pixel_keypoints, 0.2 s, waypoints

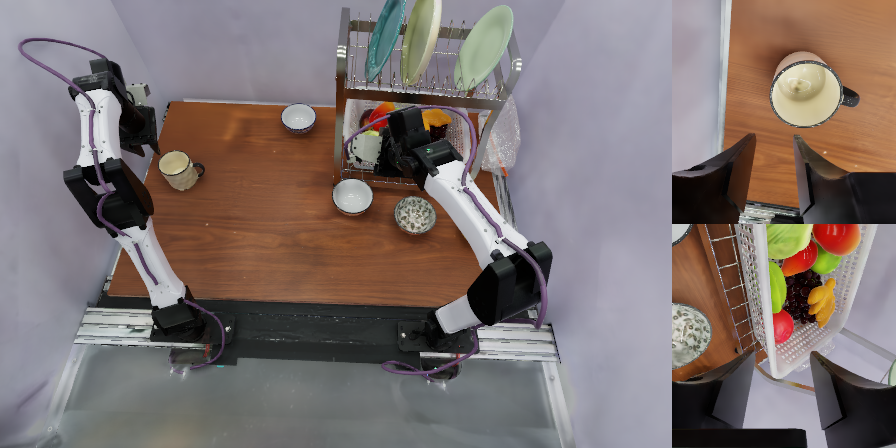R 170 -173 850, -7 -28 96, 10 -96 -27, 53. L -501 -200 937, -12 15 98, 98 -14 14, 35. Camera 916, 2 -46 -89

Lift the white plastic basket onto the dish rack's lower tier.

R583417504568442503572393512 L294362500
